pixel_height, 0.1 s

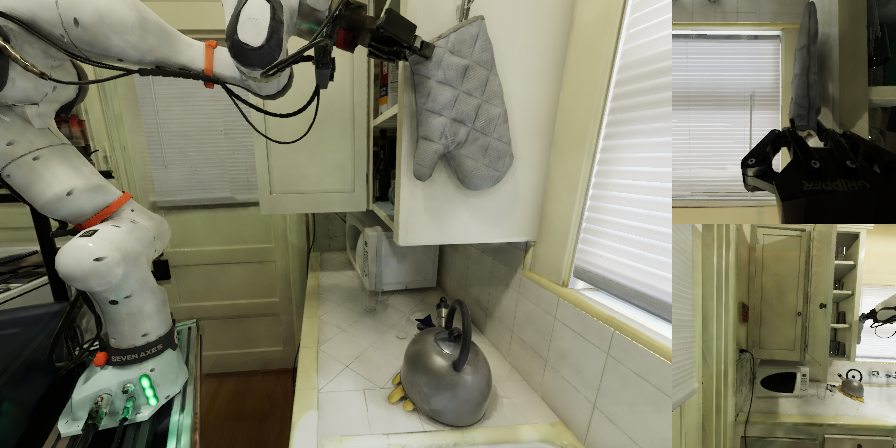R 155 -171 538, 94 32 6, -5 -2 100, 40. Camera 546, 0 24 97, 100 2 0

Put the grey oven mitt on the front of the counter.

R429044726498500502461
